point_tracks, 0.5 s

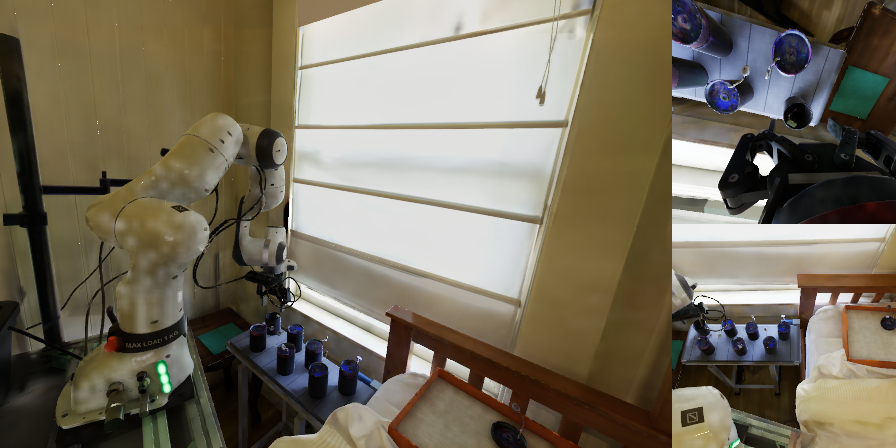R -258 345 1115, -7 97 22, -91 -16 38, 88. Camera 556, 7 -97 -22
0: (273.7, 281.2, 1.088)
1: (284.1, 312.0, 1.094)
2: (262.3, 304.8, 1.136)

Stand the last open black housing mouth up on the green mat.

0: (273.5, 290.6, 1.098)
1: (283.1, 321.0, 1.105)
2: (262.9, 313.8, 1.144)
